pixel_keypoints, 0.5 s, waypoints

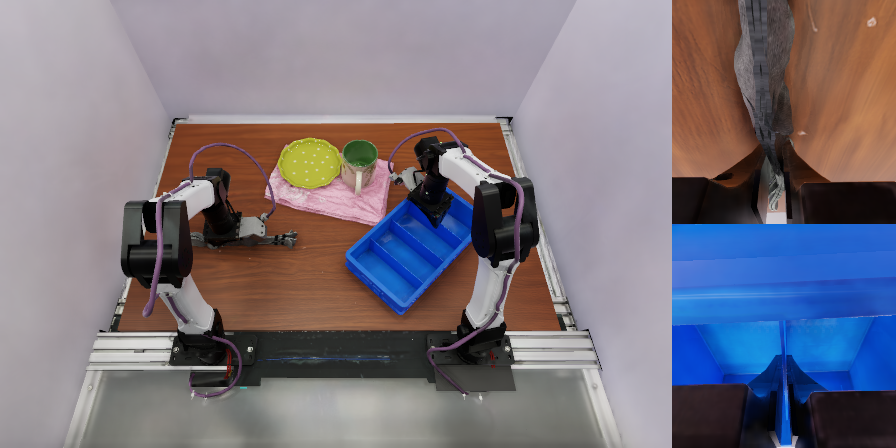R 268 -5 1040, 1 52 86, 71 -61 36, 3. L -323 50 1053, 2 52 86, 3 86 -52, 9. Camera 947, 0 -51 -86

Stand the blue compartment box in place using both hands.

R608460500596500501599496498 L348495493362534497364524492
